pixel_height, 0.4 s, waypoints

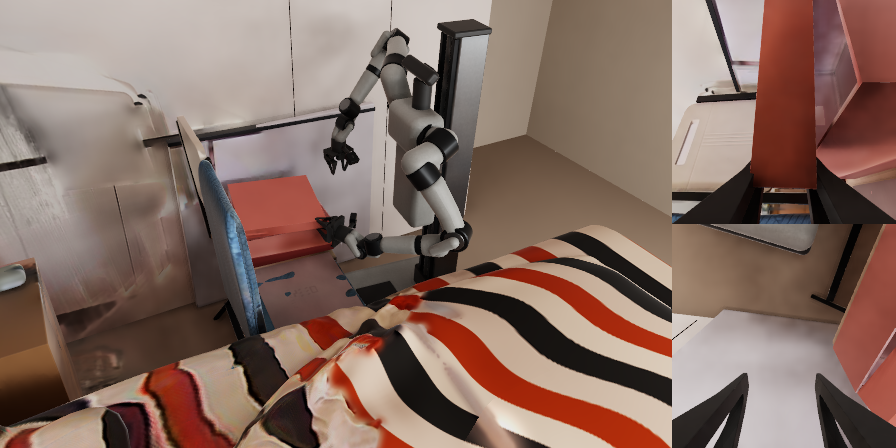R 9 1129 2021, 0 100 1, -82 0 -57, 50. L -63 1174 1721, -82 -2 57, -1 100 1, 29. Camera 1320, 0 56 83, 100 0 0

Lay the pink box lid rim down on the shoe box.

R338170191500500500501 L319224141501500498471
